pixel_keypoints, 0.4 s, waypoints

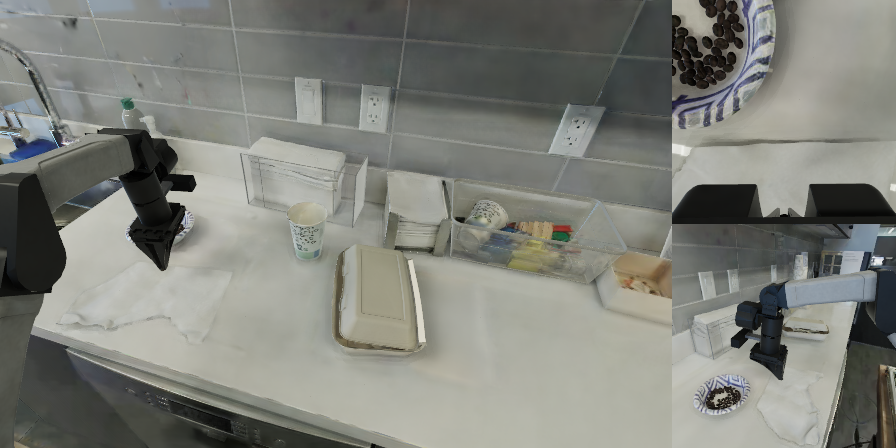R -352 81 708, -1 73 69, 100 6 -5, 6. Camera 564, 2 -79 -62

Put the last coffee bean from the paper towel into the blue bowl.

R294491508318526544327525547
